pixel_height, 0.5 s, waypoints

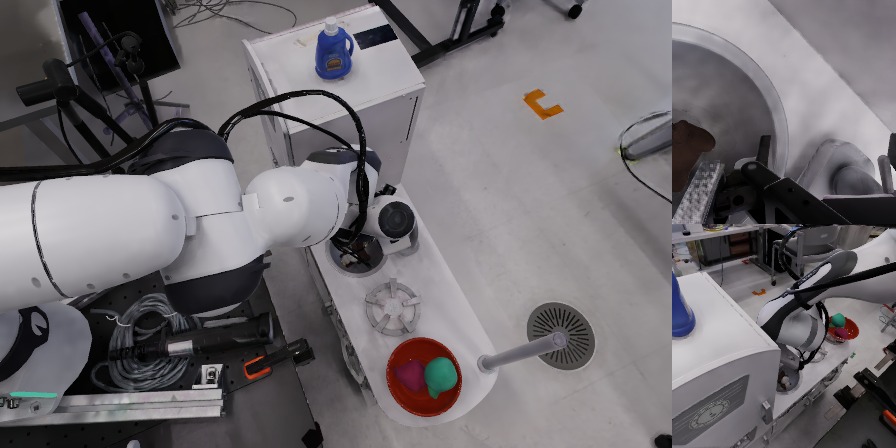R 99 1013 502, -4 88 48, 41 -43 81, 83. Camera 1046, 0 91 42, 100 0 0

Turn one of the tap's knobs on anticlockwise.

R373211034500500500500
